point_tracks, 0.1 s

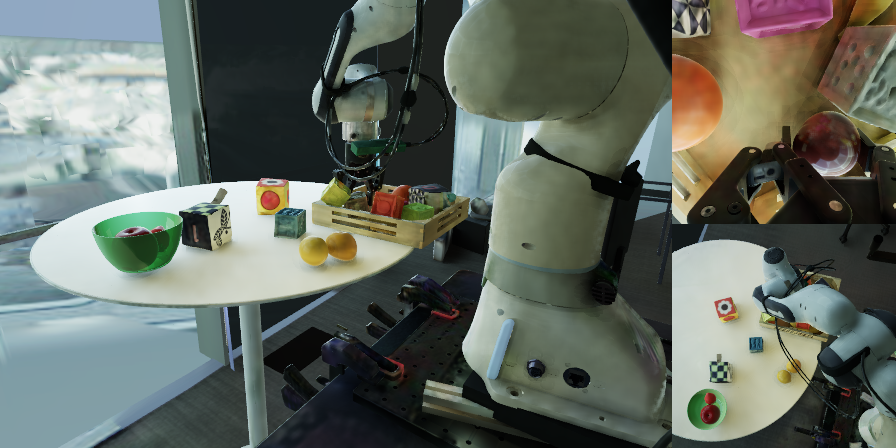R 61 -55 1125, 0 95 31, -92 12 -37, 55. Camera 325, 0 -95 -31
0: (359.4, 159.0, 1.088)
1: (371.0, 202.1, 1.139)
2: (346.0, 205.0, 1.111)

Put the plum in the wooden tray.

0: (359.4, 159.2, 1.090)
1: (373.1, 202.2, 1.143)
2: (343.8, 205.5, 1.110)
